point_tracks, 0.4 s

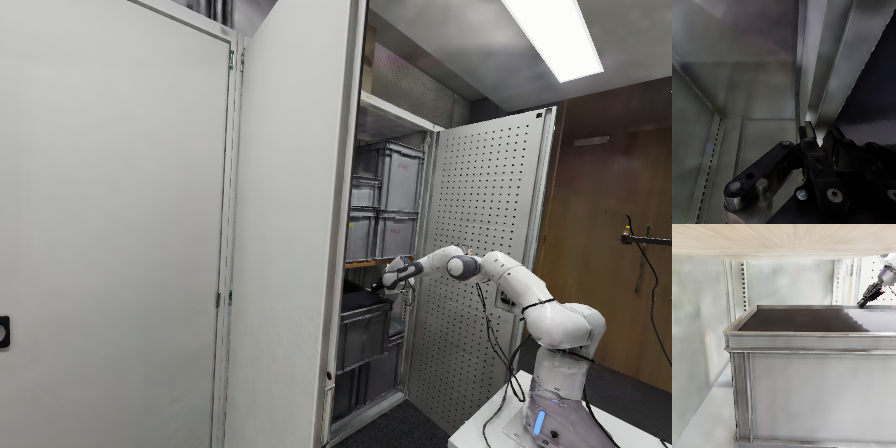R 237 428 1530, -42 68 60, -83 -3 -55, 16. Camera 854, 9 -99 -8
0: (383.5, 281.3, 1.458)
1: (375.4, 291.1, 1.540)
2: (371.2, 291.8, 1.520)

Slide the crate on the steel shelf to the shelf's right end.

0: (383.8, 279.8, 1.460)
1: (374.6, 289.3, 1.540)
2: (372.2, 289.7, 1.529)
